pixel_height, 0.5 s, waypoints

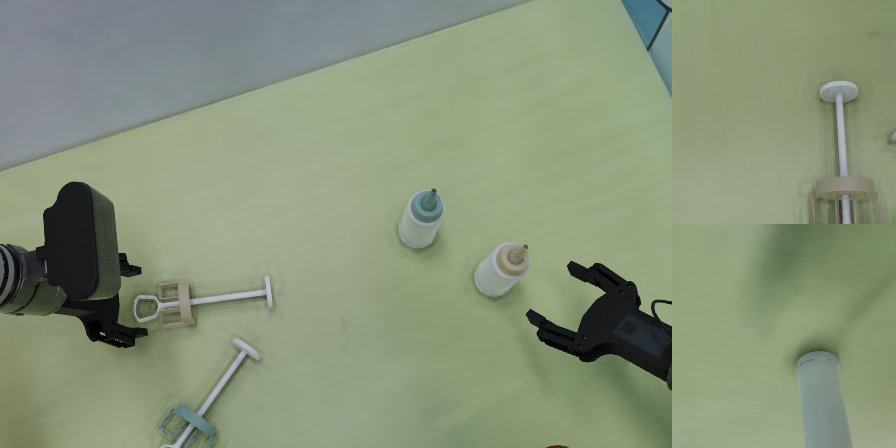R 233 762 133, -59 61 54, -68 0 -74, 62. L -224 805 136, 32 95 6, 17 0 -99, 62. Camera 894, 0 96 27, 100 0 0

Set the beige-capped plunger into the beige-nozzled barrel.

R517273088500500500500 L183300046500502496500
